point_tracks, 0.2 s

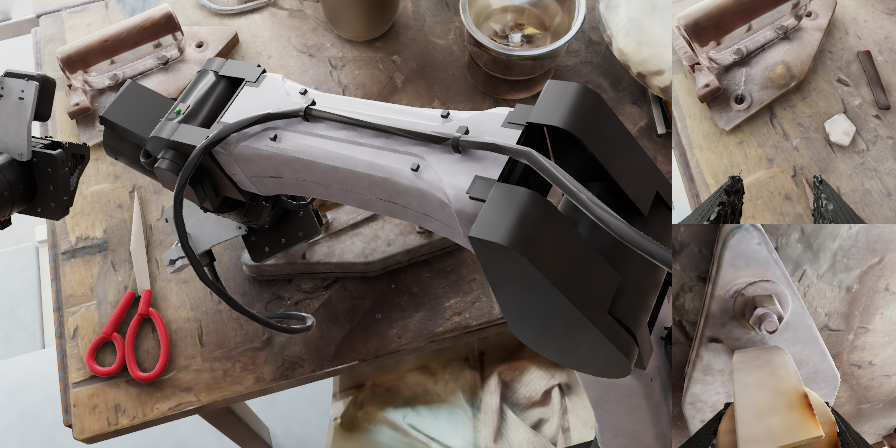R -45 -15 695, 19 11 98, -41 -89 18, 39. L -274 -73 715, 24 -37 90, 97 17 -18, 36. Camera 715, -8 -44 -90
0: (252.8, 189.6, 0.578)
1: (302.1, 235.9, 0.689)
2: (278.3, 182.7, 0.700)
10: (-15.0, 191.8, 0.607)
11: (90.5, 156.7, 0.710)
12: (41.3, 148.2, 0.720)

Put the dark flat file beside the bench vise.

0: (251.7, 208.3, 0.599)
1: (309.1, 270.5, 0.704)
2: (270.8, 188.7, 0.725)
10: (-15.0, 191.7, 0.607)
11: (90.5, 156.7, 0.710)
12: (41.4, 148.3, 0.720)
